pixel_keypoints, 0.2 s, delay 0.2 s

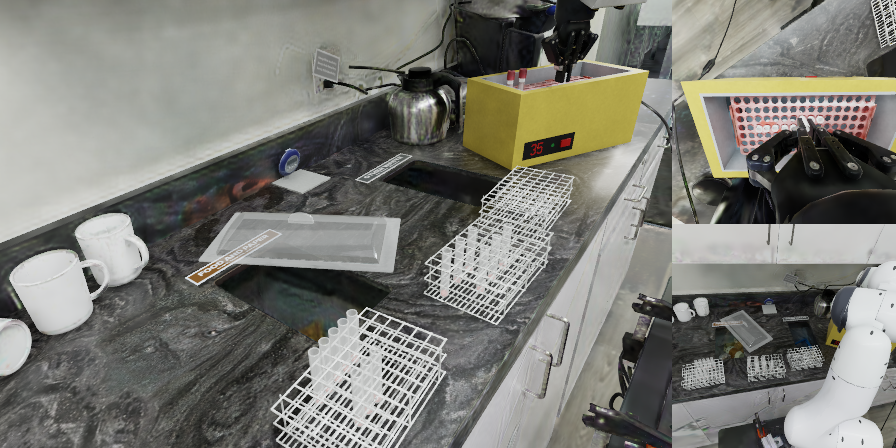R 497 -323 1007, 7 87 50, -94 23 -27, 12. Camera 414, -7 -87 -49

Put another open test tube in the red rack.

R733198509727284507720287510
